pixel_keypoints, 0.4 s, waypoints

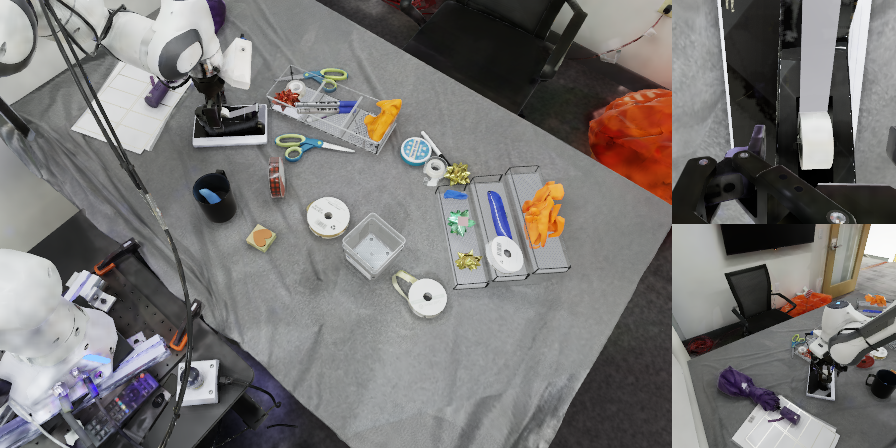R -288 -270 1167, 1 48 88, 4 88 -48, 88. Camera 985, 0 -45 -89

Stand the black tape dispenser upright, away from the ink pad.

R378292513390316513388369514
